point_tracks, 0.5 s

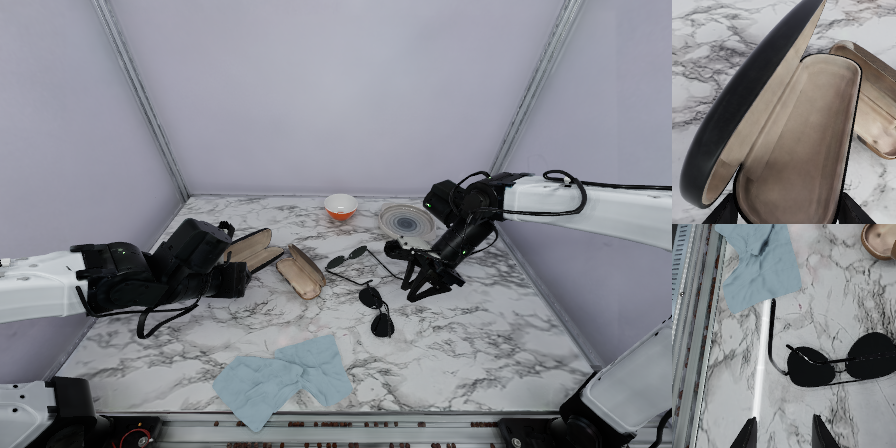R 149 134 514, -58 76 30, -9 -43 90, 32. L -220 114 556, 13 15 98, 99 0 -14, 60. Camera 571, 1 -77 -64
0: (453.5, 246.9, 0.478)
1: (415.3, 299.7, 0.491)
2: (406.1, 282.4, 0.538)
10: (197.6, 280.8, 0.439)
11: (251.9, 277.4, 0.551)
12: (217.2, 276.2, 0.562)

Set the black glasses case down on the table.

0: (453.8, 246.7, 0.477)
1: (415.5, 299.4, 0.491)
2: (406.4, 282.1, 0.538)
10: (215.5, 319.9, 0.508)
11: (237.6, 291.4, 0.631)
12: (208.0, 302.1, 0.614)
